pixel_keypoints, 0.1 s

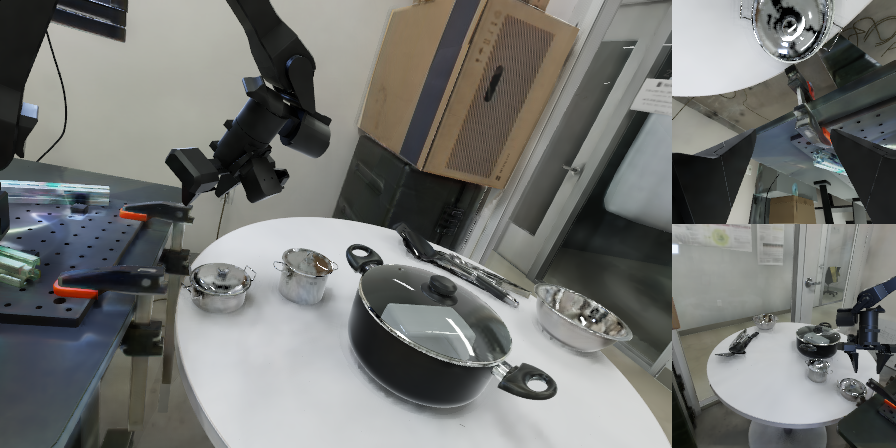R -210 -47 577, -65 61 46, -39 25 -89, 68. Camera 391, 27 -89 -36

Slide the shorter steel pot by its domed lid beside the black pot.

R408392513386462507350477516
